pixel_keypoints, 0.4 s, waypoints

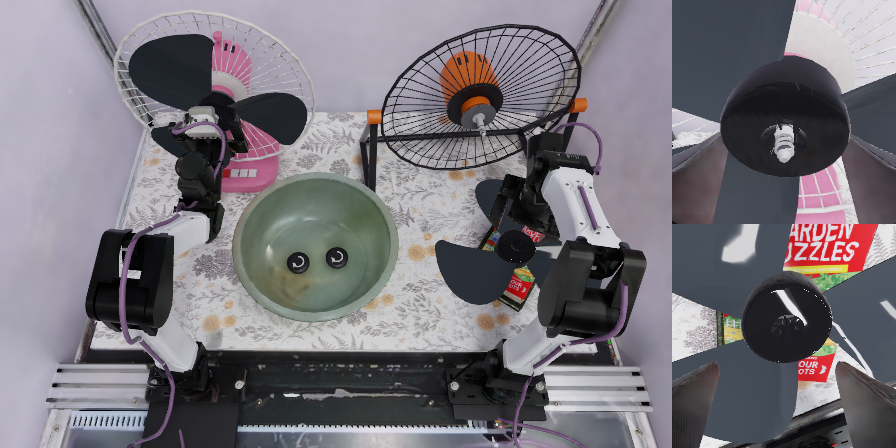R 400 14 958, 23 31 92, 88 34 -33, 87. L -255 -223 943, -2 -95 31, 100 -2 0, 84. Camera 966, -1 -51 -86

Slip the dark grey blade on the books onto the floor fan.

R692487510657502508707527509 L376422499395345499366346499
